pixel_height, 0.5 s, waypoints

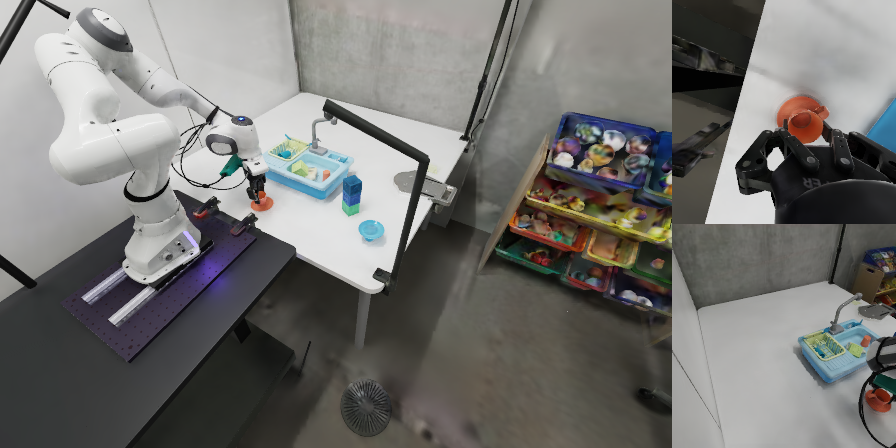R -325 803 954, -1 100 1, 18 -1 98, 58. Camera 848, 0 71 70, 100 1 0

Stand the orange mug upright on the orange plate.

R260199038499502499460
